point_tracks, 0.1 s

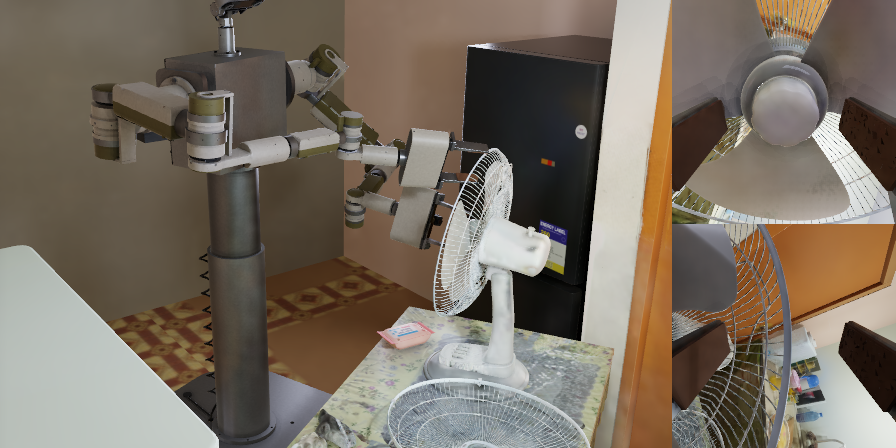R 319 -136 1754, 99 7 12, 14 -69 -71, 83. L 305 16 1902, 85 30 -43, 26 -95 -15, 84. Camera 1042, 0 -94 -34
0: (425.2, 159.5, 1.740)
1: (471.0, 180.5, 1.790)
2: (483.1, 146.5, 1.717)
10: (416.5, 215.9, 1.953)
11: (466.3, 210.3, 1.894)
12: (454.2, 250.5, 1.909)

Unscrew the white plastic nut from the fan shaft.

0: (425.8, 159.4, 1.740)
1: (471.5, 180.5, 1.791)
2: (483.7, 146.4, 1.717)
10: (417.1, 216.0, 1.952)
11: (467.0, 210.4, 1.893)
12: (454.9, 250.7, 1.908)
